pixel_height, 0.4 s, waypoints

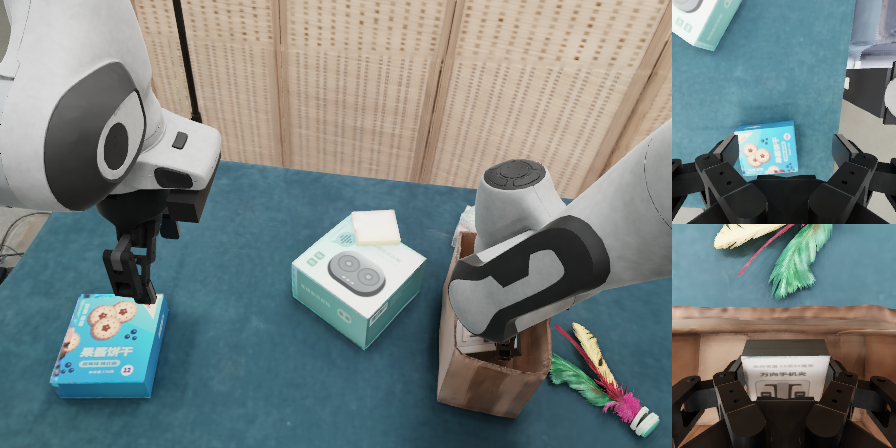R 284 736 467, 20 98 -4, -20 0 -98, 66. L -186 487 393, 0 100 3, -9 3 -100, 85. Camera 803, 2 73 69, 100 -3 0

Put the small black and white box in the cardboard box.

R503333066500500502460
